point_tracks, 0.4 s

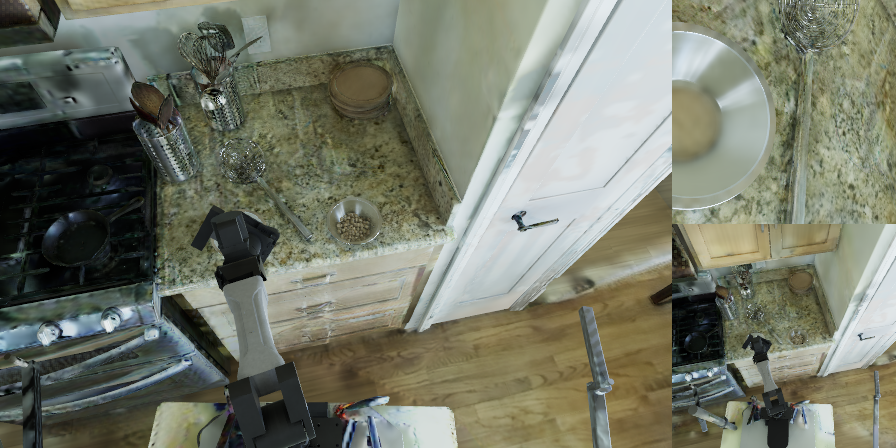R -150 34 982, -3 -34 94, 53 -80 -27, 43. Camera 966, 0 -52 -86
0: (264.1, 261.0, 0.869)
1: (264.1, 249.6, 0.990)
2: (277.4, 228.0, 0.973)

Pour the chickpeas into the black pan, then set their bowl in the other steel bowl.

0: (289.9, 255.6, 0.862)
1: (290.9, 239.0, 0.982)
2: (307.8, 220.1, 0.958)
